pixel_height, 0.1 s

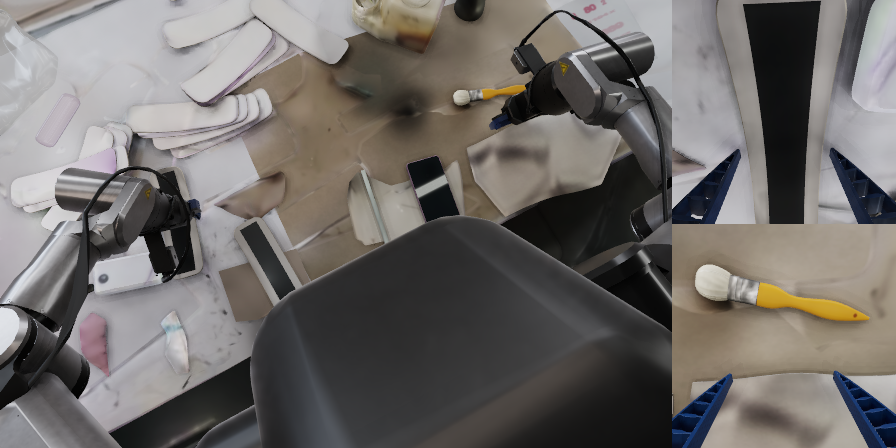R 387 863 379, -6 99 15, 92 0 39, 101. L -342 891 156, 1 100 0, -97 1 -26, 86. Camera 905, 0 99 17, 100 0 0

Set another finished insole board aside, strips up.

R515118042500500500501 L176222013500500500501
